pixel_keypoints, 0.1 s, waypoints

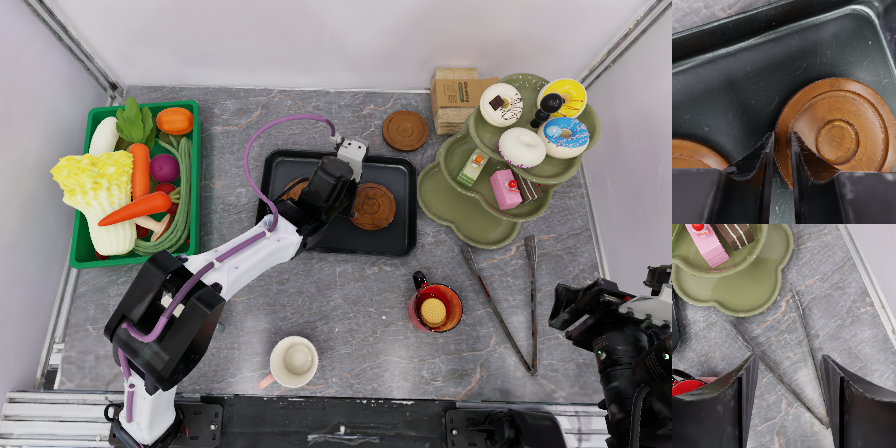R 361 104 526, 30 -63 72, 94 33 -10, 51. L 33 -69 794, 41 -43 80, 89 36 -26, 12. Camera 766, 0 -31 -95

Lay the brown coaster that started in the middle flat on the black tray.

R766720499725595499771619500 L491486500525459497505447503
